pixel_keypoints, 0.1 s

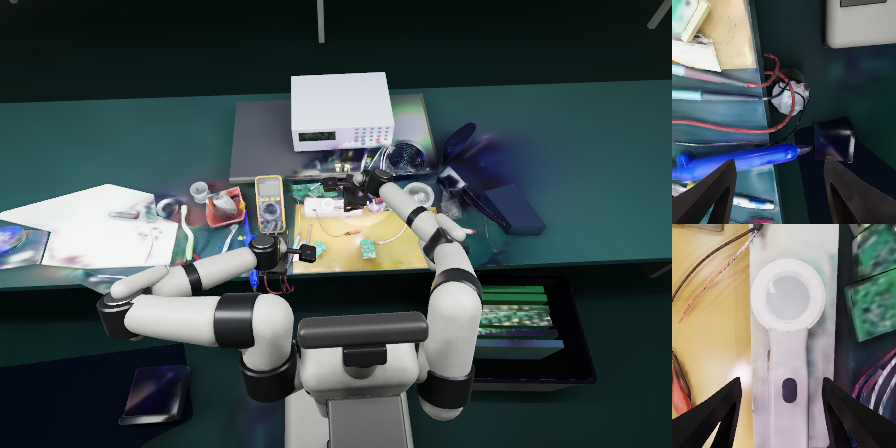R 34 -69 1325, -34 44 83, -4 -89 46, 52. L -163 115 1128, -2 46 89, -2 89 -46, 54. Camera 1169, 0 -51 -86

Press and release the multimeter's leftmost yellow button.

R530430477515476477514444480 L437530506440562516442545498
